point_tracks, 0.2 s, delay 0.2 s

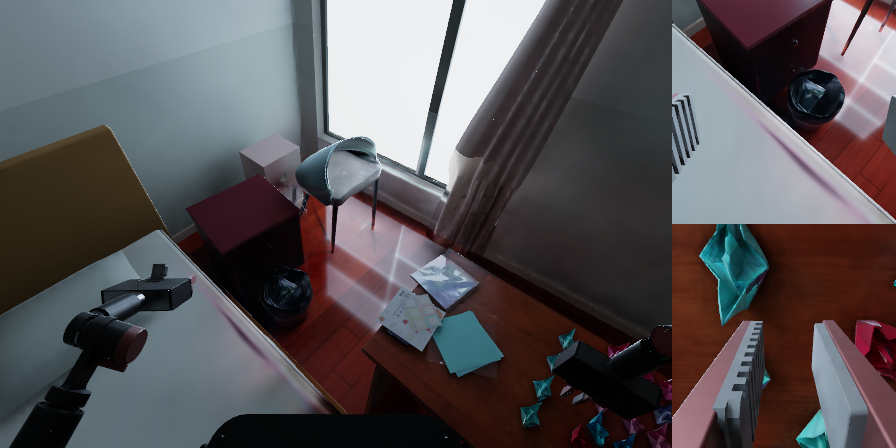R 529 387 718, 0 69 73, 75 49 -45, 18. L -392 138 788, 1 -9 100, 100 -2 -1, 70. Base. Camera 881, 0 -69 -72
0: (604.3, 378.4, 0.631)
1: (562.5, 390.2, 0.727)
2: (580.6, 402.4, 0.710)
10: (147.9, 294.9, 0.669)
11: (194.9, 279.4, 0.788)
12: (158.5, 280.3, 0.788)
base: (0.000, 0.000, 0.000)

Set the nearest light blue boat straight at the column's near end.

0: (603.6, 390.9, 0.616)
1: (561.0, 400.9, 0.713)
2: (579.7, 413.7, 0.696)
10: (148.0, 295.0, 0.669)
11: (194.9, 279.5, 0.788)
12: (158.6, 280.3, 0.789)
